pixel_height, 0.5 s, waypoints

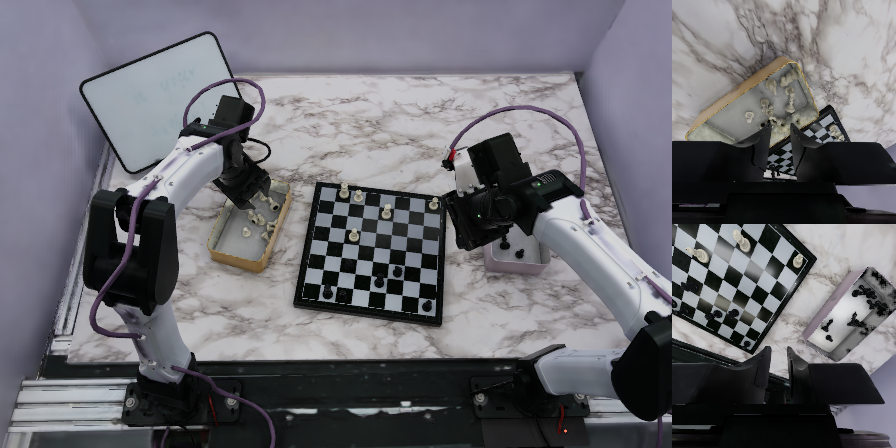R 239 815 425, -19 91 37, 89 0 46, 27. L -155 877 545, 2 95 32, 70 -24 67, 32. Camera 953, 1 88 48, 100 -1 0

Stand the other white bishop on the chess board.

R467236138500500500499 L261190082513517484499
